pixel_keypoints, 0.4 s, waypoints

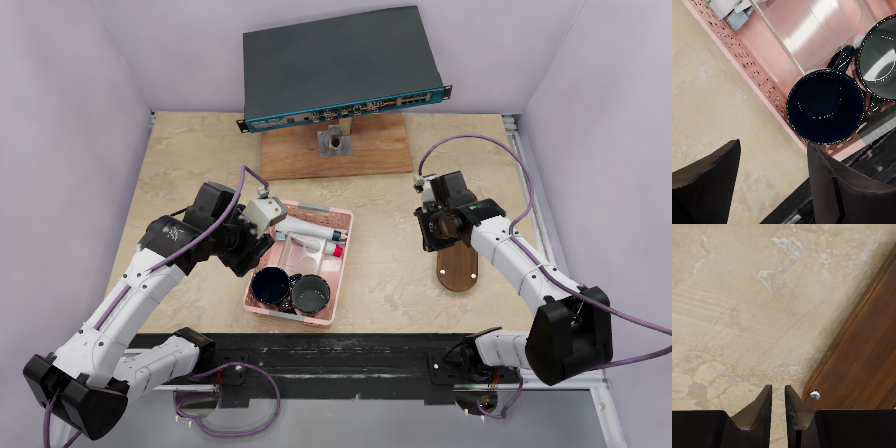R 215 46 959, -18 9 98, 94 -27 19, 8. L -184 59 852, 35 5 94, 66 70 -28, 51. Camera 970, 1 -48 -88

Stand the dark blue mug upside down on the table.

R614530539592549532598544531 L388530528423566523413531524
